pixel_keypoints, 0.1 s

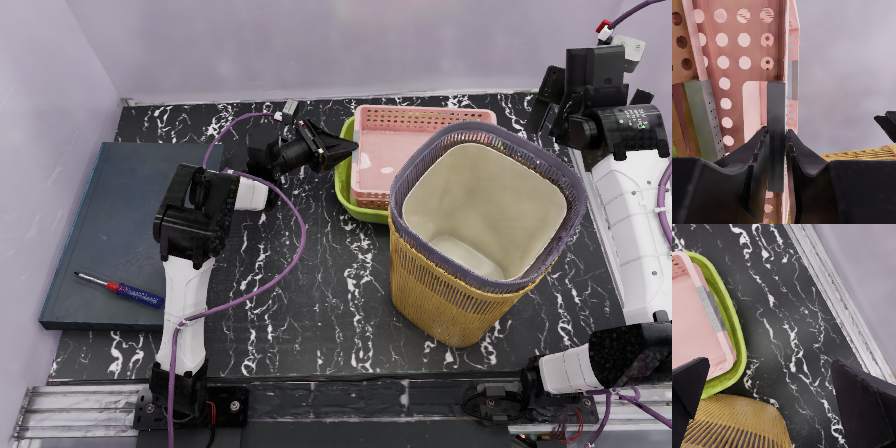R 380 -150 808, 41 -31 86, 89 36 -29, 92. L 31 -162 1056, 86 -43 28, 9 -40 -91, 14. Camera 952, -3 -52 -85

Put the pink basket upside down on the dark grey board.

R737379500702343500774376500 L466406469519368481517375470
